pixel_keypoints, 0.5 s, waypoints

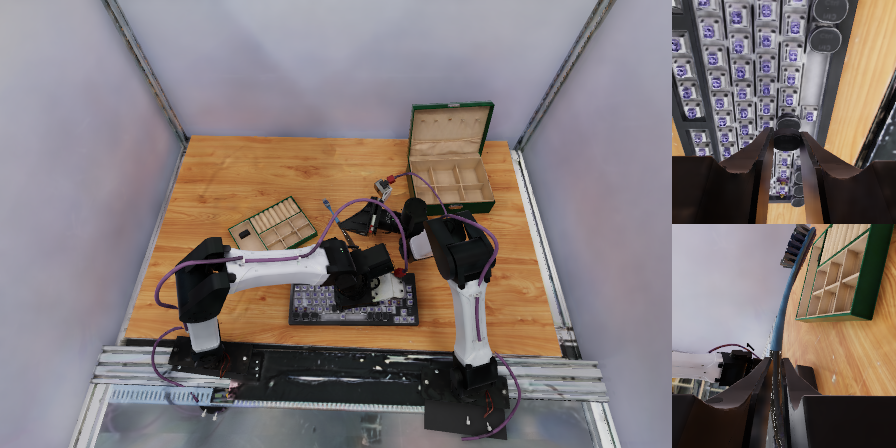R 23 -1 996, -97 -23 13, 8 21 97, 9. L 32 194 909, 27 48 84, 4 86 -51, 19. Camera 954, -3 -51 -86

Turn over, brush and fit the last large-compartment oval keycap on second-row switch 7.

R551515500508498504509500496 L504596501516622510516610498
